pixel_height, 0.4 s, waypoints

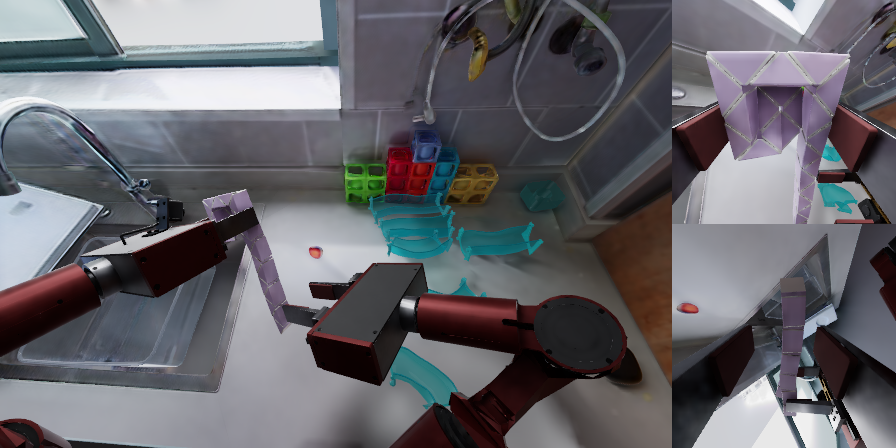R -66 385 119, -84 48 25, -49 -50 -71, 51. L -166 316 213, 49 49 72, 84 -48 -24, 66. Camera 542, -5 84 54, 100 6 0

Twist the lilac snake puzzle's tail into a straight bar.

R362289160500501500499 L235232215487511512489
